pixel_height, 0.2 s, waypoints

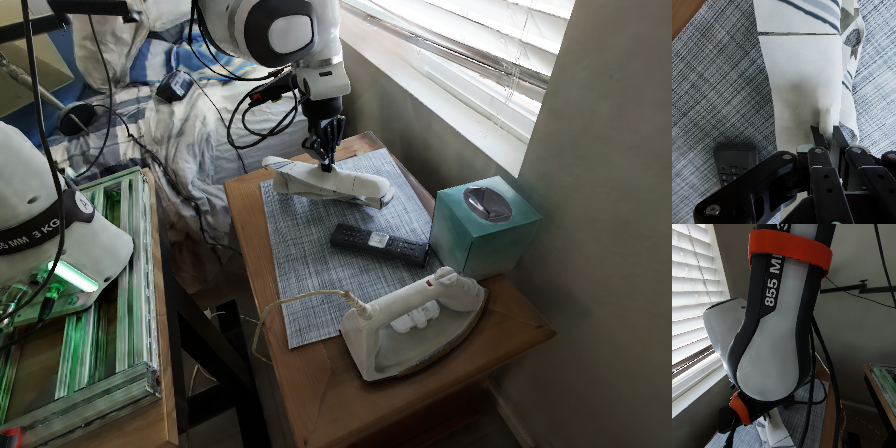R -76 445 572, -5 99 -10, 46 11 88, 9. Camera 545, -10 73 67, 99 13 0

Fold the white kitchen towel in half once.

R339160082501502499491
